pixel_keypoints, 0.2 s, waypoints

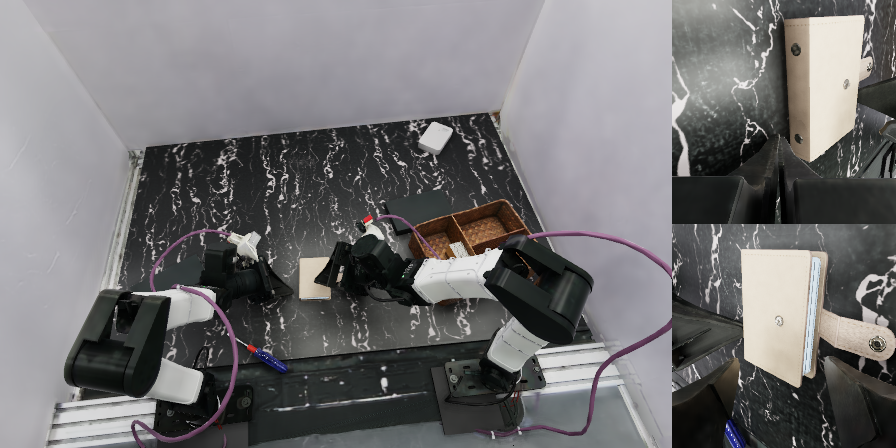R -10 130 915, -62 -5 78, 75 27 61, 65. L -117 154 938, 66 -8 75, 67 -38 -64, 0. Camera 891, -2 -54 -84

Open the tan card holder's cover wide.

R528598505479577499508588506 L416610505458588506453592506
